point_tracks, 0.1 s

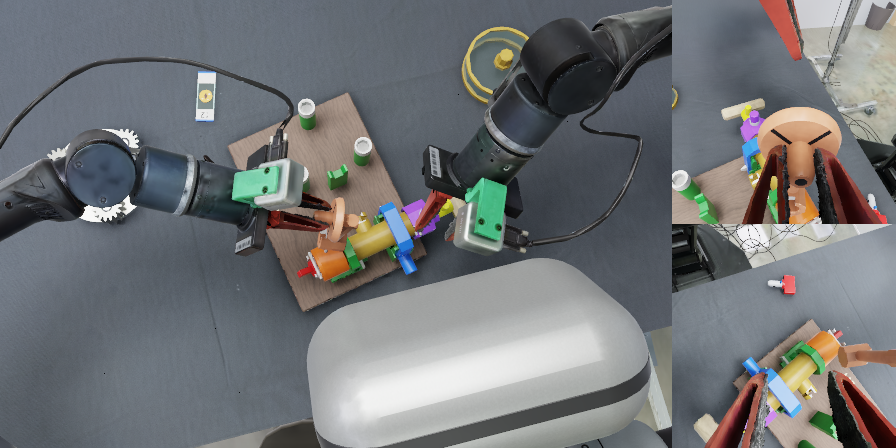R 112 -2 805, -40 62 68, -91 -30 -28, 29. L -20 -8 798, 88 20 44, -9 96 -26, 14. Camera 1037, 0 -17 -98
0: (499.6, 146.8, 0.724)
1: (458.1, 229.2, 0.812)
2: (418.6, 215.8, 0.798)
10: (212.0, 191.8, 0.746)
11: (316.1, 231.4, 0.793)
12: (319.2, 201.3, 0.802)

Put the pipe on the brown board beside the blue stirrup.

0: (499.5, 146.8, 0.724)
1: (458.3, 229.2, 0.812)
2: (418.2, 215.6, 0.798)
10: (196.0, 160.4, 0.776)
11: (302.8, 191.7, 0.812)
12: (301.9, 178.3, 0.825)
